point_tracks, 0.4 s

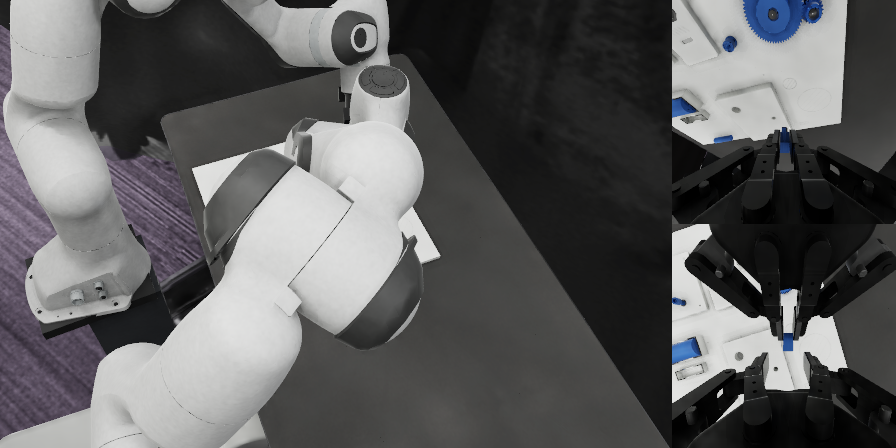R 60 -59 1305, -2 44 90, 100 -6 5, 40. L 60 -90 1337, 4 95 31, 100 -6 5, 11. Camera 1140, 0 -59 -80
0: (373.5, 157.2, 1.197)
1: (352.9, 192.6, 1.303)
2: (385.8, 190.6, 1.306)
10: (366.3, 110.7, 1.300)
11: (376.4, 174.9, 1.337)
12: (359.8, 175.8, 1.336)

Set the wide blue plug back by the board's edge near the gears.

0: (374.5, 158.9, 1.205)
1: (353.9, 192.4, 1.312)
2: (386.6, 190.5, 1.315)
10: (365.9, 111.0, 1.301)
11: (373.2, 175.3, 1.338)
12: (362.5, 175.9, 1.337)
